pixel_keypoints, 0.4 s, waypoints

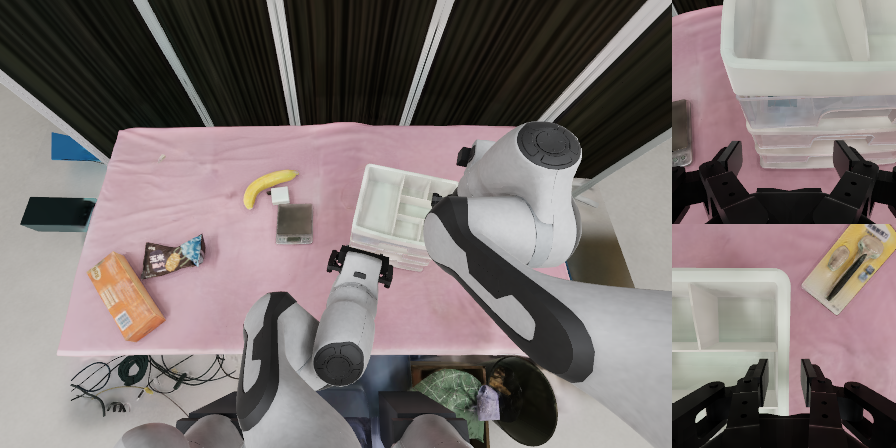R 256 -18 665, 4 23 97, 97 21 -9, 27. L 64 72 711, 18 -37 91, 96 25 -10, 74. Camera 839, 0 -36 -93

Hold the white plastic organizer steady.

R638464502611487500619490504 L521586501547553501507537501
